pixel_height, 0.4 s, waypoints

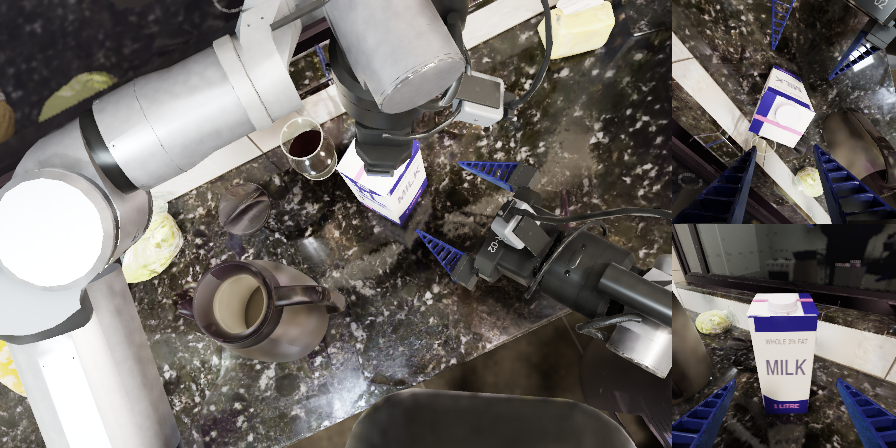R -16 836 204, -83 17 53, 54 0 84, 102. L -75 699 243, -6 100 1, -9 1 -100, 58. Camera 984, -18 96 20, 98 18 0

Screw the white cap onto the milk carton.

done
